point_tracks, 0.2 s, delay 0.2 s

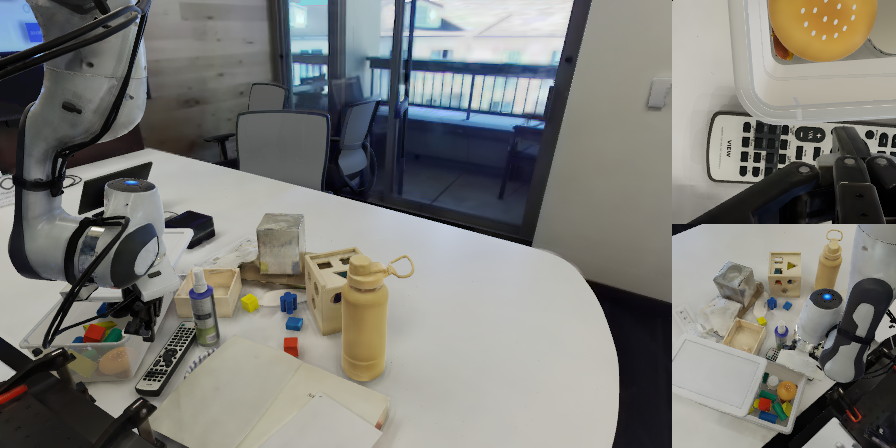R -376 225 819, -17 84 52, 2 -52 85, 0. Camera 648, -1 -90 -44
0: (143.9, 291.0, 0.757)
1: (146.5, 340.0, 0.810)
2: (150.6, 332.5, 0.827)

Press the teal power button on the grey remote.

0: (158.3, 311.7, 0.763)
1: (146.7, 347.7, 0.828)
2: (150.2, 339.0, 0.843)
